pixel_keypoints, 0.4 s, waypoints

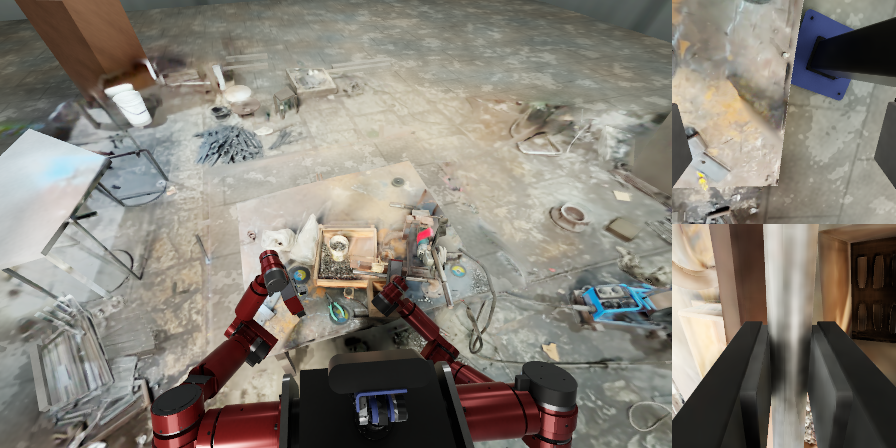R 229 221 1163, 7 10 99, -12 99 -9, 14. L -142 294 1011, 21 69 69, 41 58 -71, 78. Camera 1241, -1 -64 -77

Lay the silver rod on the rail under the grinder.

R559581501555574501554581502 L451593501465633504458606497
